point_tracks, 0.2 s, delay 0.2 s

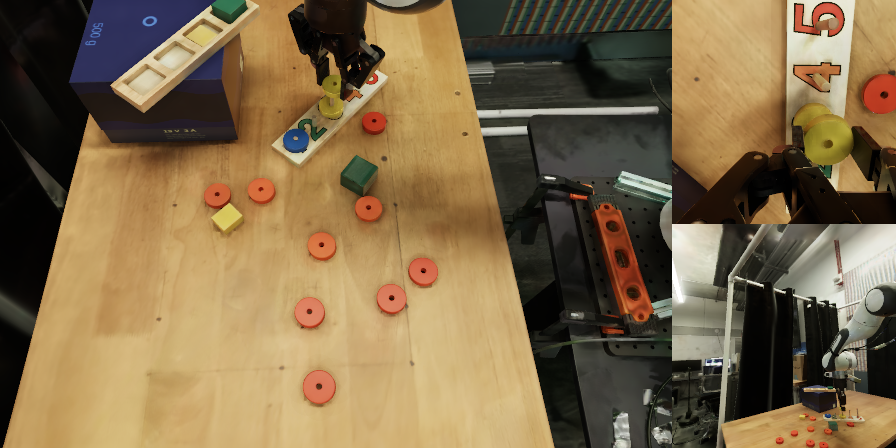R -1 -198 648, 0 44 90, 77 58 -28, 36. Camera 554, 0 -45 -89
0: (335.5, 10.1, 0.540)
1: (320.0, 73.4, 0.656)
2: (350.6, 93.0, 0.641)

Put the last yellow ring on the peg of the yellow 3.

0: (332.9, 16.6, 0.549)
1: (327.5, 85.4, 0.659)
2: (338.5, 92.3, 0.653)
